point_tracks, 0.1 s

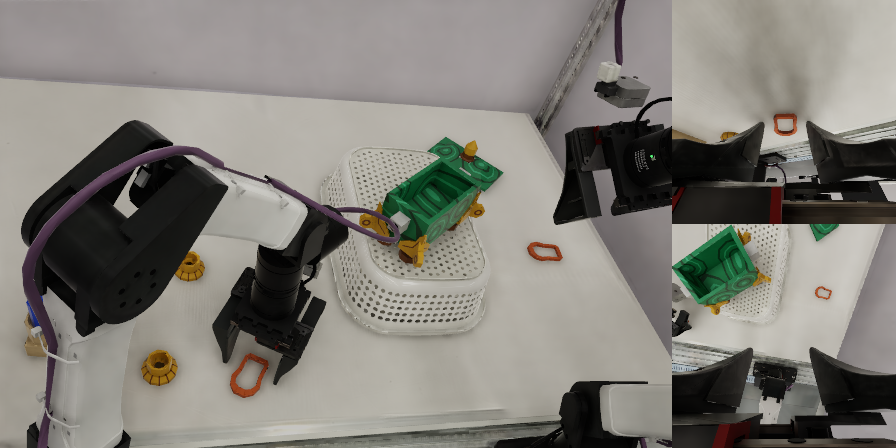R 318 -20 756, -34 14 93, 93 -12 36, 90. L -108 183 806, -19 68 71, 92 37 -11, 69. Camera 731, 19 -68 -71
0: (672.0, 189.2, 0.645)
1: (554.6, 212.5, 0.737)
2: (623.1, 203.1, 0.776)
10: (264.1, 309.2, 0.720)
11: (285.0, 374.2, 0.801)
12: (224.8, 348.0, 0.811)

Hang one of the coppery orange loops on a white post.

0: (672.0, 189.2, 0.645)
1: (554.5, 212.5, 0.737)
2: (623.1, 203.2, 0.776)
10: (264.6, 308.2, 0.721)
11: (284.0, 372.1, 0.802)
12: (227.2, 347.3, 0.811)
